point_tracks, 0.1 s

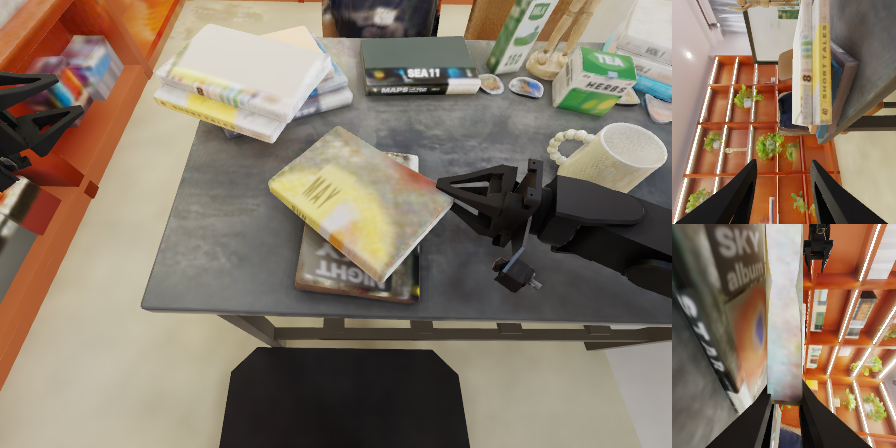R 139 -43 381, -93 -26 27, -10 -52 -85, 18. L -349 -160 379, 79 -52 33, -4 49 87, 42. Base. Camera 387, 0 -47 -88
0: (550.0, 214.1, 0.349)
1: (441.8, 198.8, 0.397)
2: (448.1, 180.8, 0.365)
10: (-55.2, 137.8, 0.339)
11: (77.8, 117.1, 0.405)
12: (40.6, 74.9, 0.352)
base: (0.000, 0.000, 0.000)

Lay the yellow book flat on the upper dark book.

0: (548.8, 216.5, 0.351)
1: (442.5, 198.0, 0.393)
2: (445.5, 188.6, 0.376)
10: (-55.2, 137.7, 0.339)
11: (77.9, 117.2, 0.406)
12: (40.3, 74.6, 0.351)
